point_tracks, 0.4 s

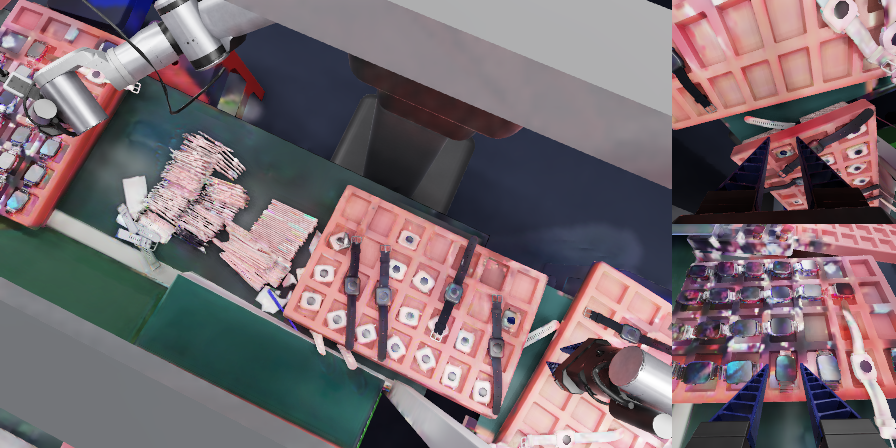R -647 -254 1059, -63 -10 77, 39 -89 21, 46. L 458 276 939, -4 18 98, -77 62 -14, 40. Camera 1086, 0 -21 -98
0: (67.3, 109.8, 0.967)
1: (50.6, 126.9, 1.052)
2: (65.6, 102.8, 1.066)
10: (592.1, 365.3, 0.821)
11: (547.5, 367.5, 0.935)
12: (567.7, 348.3, 0.943)

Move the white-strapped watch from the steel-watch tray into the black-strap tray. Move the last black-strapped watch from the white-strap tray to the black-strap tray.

0: (70.6, 86.5, 0.959)
1: (58.4, 107.8, 1.050)
2: (73.1, 83.7, 1.063)
10: (649.3, 360.4, 0.823)
11: (601.7, 366.4, 0.936)
12: (615.6, 342.6, 0.946)
